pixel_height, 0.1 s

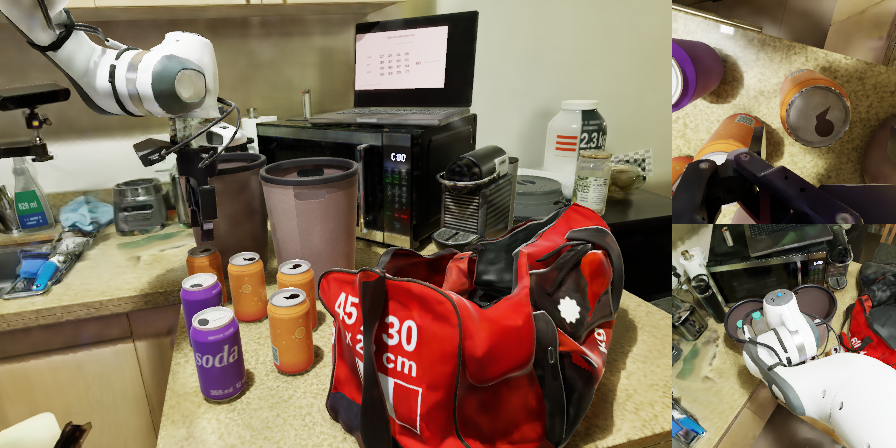R -268 286 786, -8 100 -4, -47 0 88, 88. Camera 438, -2 33 94, 100 5 0

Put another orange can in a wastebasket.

R203244132500500500499
